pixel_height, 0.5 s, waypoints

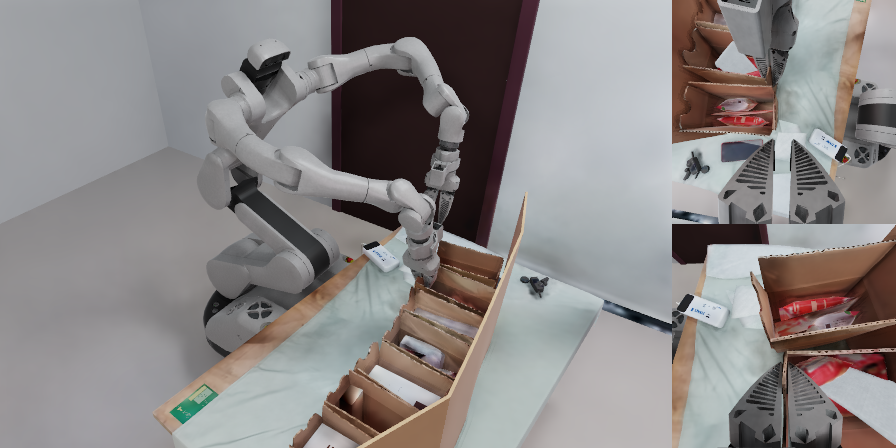R 270 1015 1149, 19 95 23, 80 -1 -60, 7. L 310 896 1321, -10 98 -19, -90 -1 44, 29. Base. Camera 1144, 0 57 82, 100 0 0

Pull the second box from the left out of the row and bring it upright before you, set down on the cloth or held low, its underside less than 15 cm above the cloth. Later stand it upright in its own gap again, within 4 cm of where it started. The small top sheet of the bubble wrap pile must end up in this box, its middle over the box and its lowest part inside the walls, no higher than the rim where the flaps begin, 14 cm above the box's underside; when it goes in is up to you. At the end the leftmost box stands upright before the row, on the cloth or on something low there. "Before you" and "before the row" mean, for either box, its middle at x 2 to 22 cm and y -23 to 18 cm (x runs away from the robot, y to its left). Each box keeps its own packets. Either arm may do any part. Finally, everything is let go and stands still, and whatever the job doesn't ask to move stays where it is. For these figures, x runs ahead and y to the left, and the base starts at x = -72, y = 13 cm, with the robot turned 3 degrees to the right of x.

R425287126500499501493 L434222248500500499501 B500500500
